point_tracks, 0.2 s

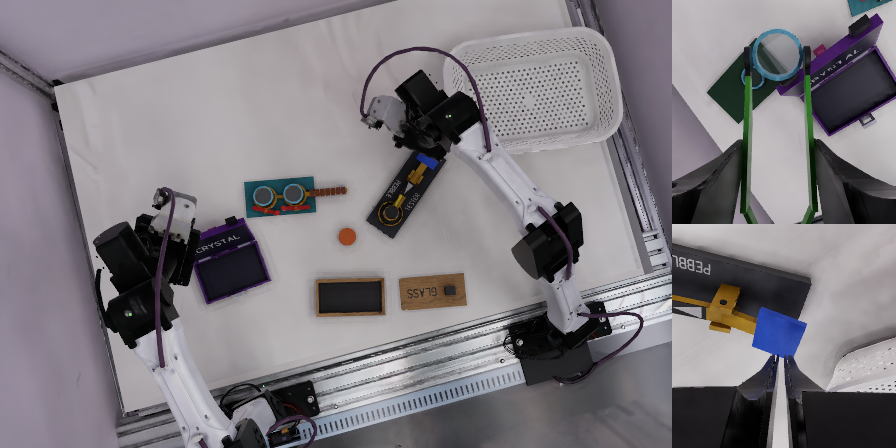R 182 -150 1240, -16 3 99, 34 -94 8, 0. L -286 44 1091, 1 -44 90, 95 29 13, 50. Camera 1322, 0 -9 -100
0: (450.0, 137.2, 1.122)
1: (427.7, 152.0, 1.239)
2: (431.1, 142.5, 1.241)
10: (150.2, 285.9, 0.983)
11: (189.1, 255.0, 1.096)
12: (149.3, 243.6, 1.087)

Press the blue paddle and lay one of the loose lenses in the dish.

0: (450.0, 137.2, 1.122)
1: (427.7, 151.9, 1.239)
2: (431.1, 142.4, 1.241)
10: (168.7, 287.4, 0.962)
11: (205.0, 253.7, 1.072)
12: (171.7, 241.3, 1.064)
